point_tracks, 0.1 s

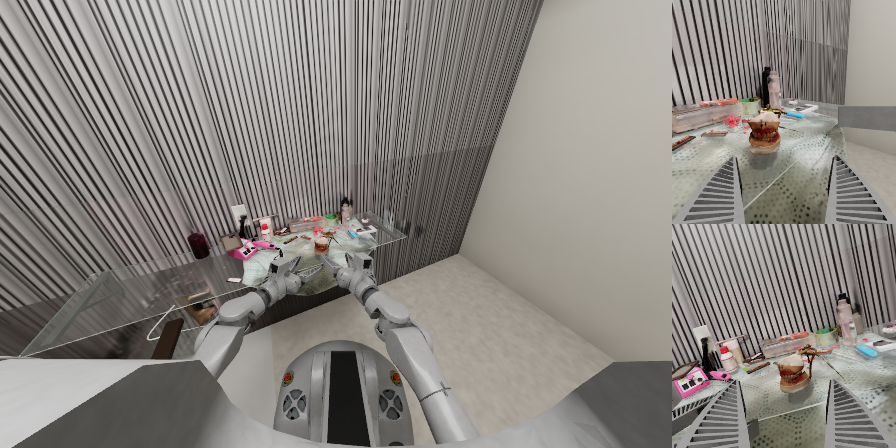R -4 129 747, -42 -32 85, 89 3 46, 99. L -109 162 778, 47 -25 85, 88 24 -41, 104. Base. Camera 594, 0 -86 -50
0: (349.7, 272.7, 0.646)
1: (321.2, 257.1, 0.720)
2: (347.9, 255.7, 0.774)
10: (290.2, 277.4, 0.677)
11: (322.5, 268.1, 0.753)
12: (297.8, 258.4, 0.804)
base: (0.000, 0.000, 0.000)

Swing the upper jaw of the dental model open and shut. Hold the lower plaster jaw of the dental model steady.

0: (349.8, 272.7, 0.646)
1: (321.1, 257.1, 0.720)
2: (348.1, 255.7, 0.775)
10: (290.2, 277.3, 0.677)
11: (322.6, 268.1, 0.753)
12: (297.6, 258.3, 0.805)
base: (0.007, 0.007, -0.011)
